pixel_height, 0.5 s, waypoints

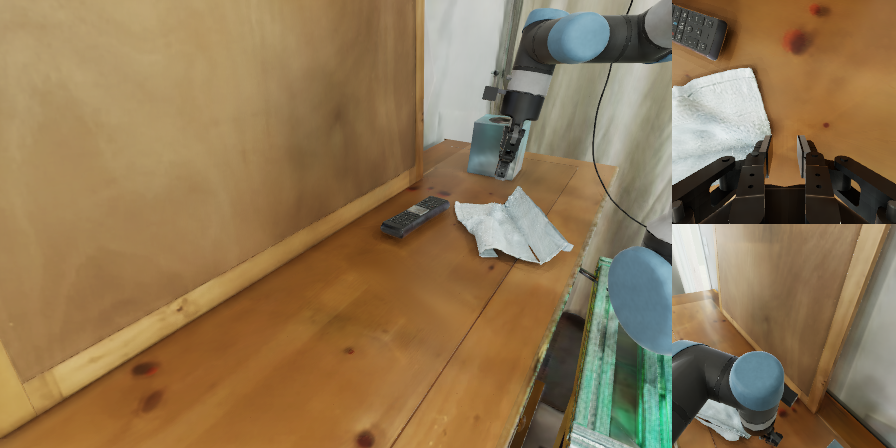R 349 289 844, -17 98 -12, 32 17 93, 24. Camera 360, 0 44 90, 100 0 0

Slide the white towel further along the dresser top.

R499173069496478504501
